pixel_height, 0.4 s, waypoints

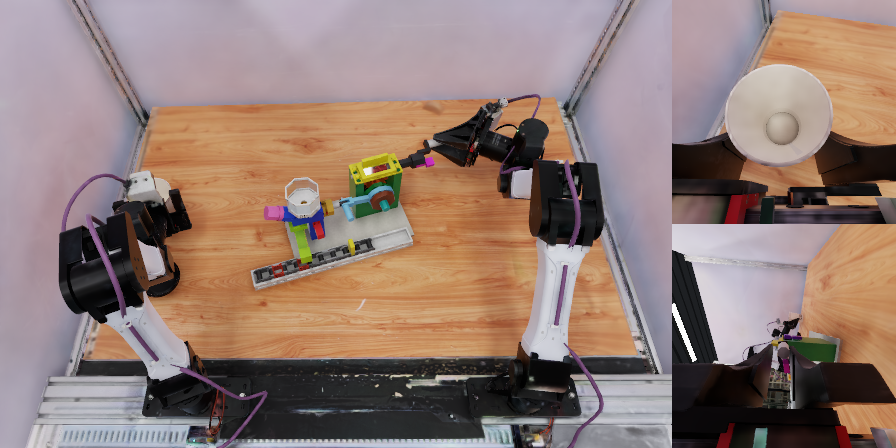R 193 806 689, -90 -4 44, -1 100 6, 25. L -439 907 585, -24 35 91, 97 1 25, 85. Camera 955, -3 86 51, 100 4 0

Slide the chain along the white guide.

R439140149500500500499 L159219075502501501501
